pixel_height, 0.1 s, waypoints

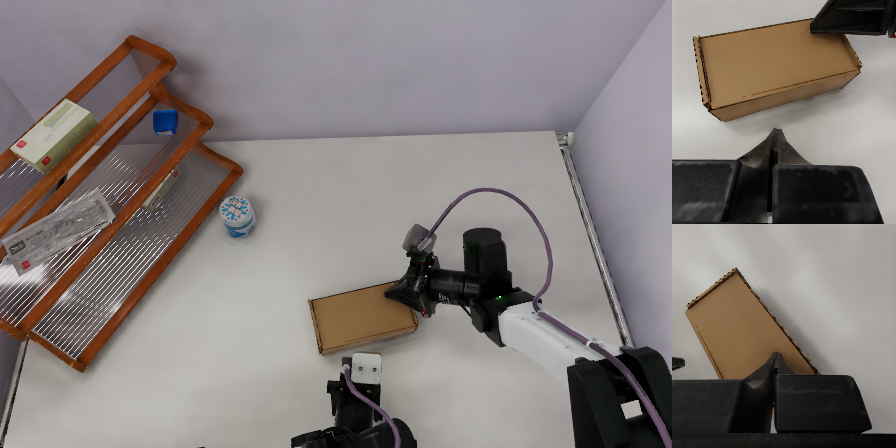R 108 848 305, -87 42 28, 38 20 90, 0. L 50 865 173, 11 36 93, 99 -7 -9, 0. Camera 918, 1 89 46, 100 -1 0

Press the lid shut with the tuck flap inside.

R391292070500500500500 L358370051501499501500
